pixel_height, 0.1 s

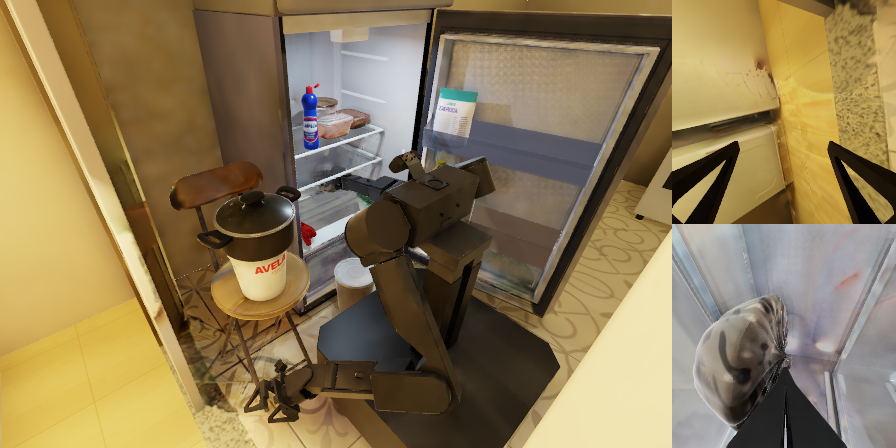R -18 776 1569, -43 24 87, -11 -97 22, 0. L -201 926 462, -82 50 -27, 48 86 16, 99. Camera 1224, 0 56 83, 100 0 0

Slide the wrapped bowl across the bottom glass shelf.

R334176446500501500500 L260414298500500500501
